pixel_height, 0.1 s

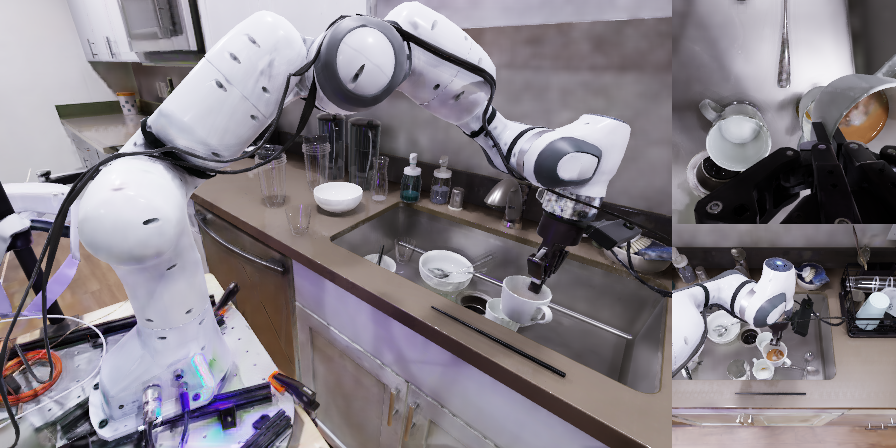R 423 442 555, -12 99 -8, -82 -15 -55, 5. Camera 469, 0 46 89, 100 1 0

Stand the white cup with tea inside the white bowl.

R497254080503539504495
